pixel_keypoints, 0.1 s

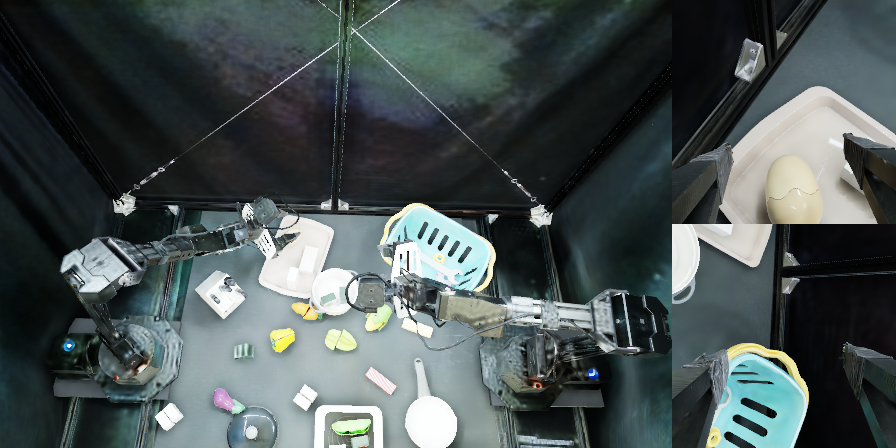R 97 81 1017, -44 -25 87, -4 -96 -29, 59. L -119 1 1269, 74 -20 64, 52 78 -36, 60. Camera 1237, 3 -44 -90

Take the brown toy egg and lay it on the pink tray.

done
